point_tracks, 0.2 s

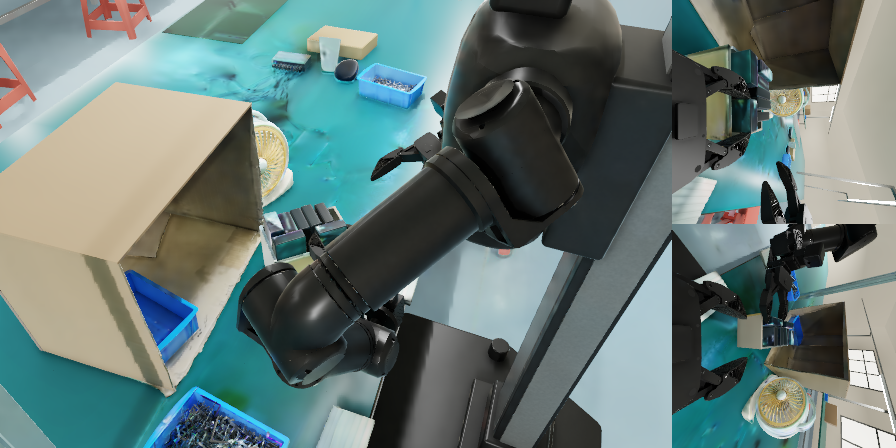R 95 -74 1107, -83 55 3, -40 -64 66, 74. L -11 16 1056, -38 -51 77, 93 -25 28, 64. Camera 872, 0 -73 -69
0: (426.3, 159.1, 1.104)
1: (390.1, 203.0, 1.076)
2: (370.3, 177.3, 1.138)
10: (354.1, 264.9, 0.963)
11: (349.3, 226.4, 1.067)
12: (311.8, 236.9, 1.044)

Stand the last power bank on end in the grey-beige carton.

0: (426.2, 159.1, 1.104)
1: (390.2, 203.1, 1.076)
2: (370.2, 177.2, 1.138)
10: (354.1, 266.8, 0.965)
11: (344.9, 229.5, 1.067)
12: (316.4, 237.5, 1.049)
